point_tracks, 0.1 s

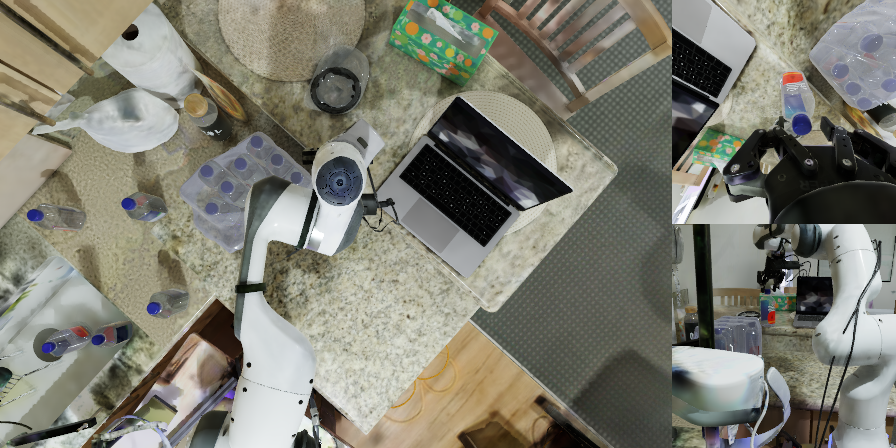R 3 -157 977, -1 -28 96, -100 0 -1, 60. Camera 1481, 0 -5 -100
0: (337.7, 159.8, 0.862)
1: (355.6, 151.6, 0.977)
2: (318.8, 151.7, 0.977)

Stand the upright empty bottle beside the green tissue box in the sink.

0: (337.7, 157.7, 0.866)
1: (355.5, 149.1, 0.981)
2: (318.9, 149.3, 0.980)
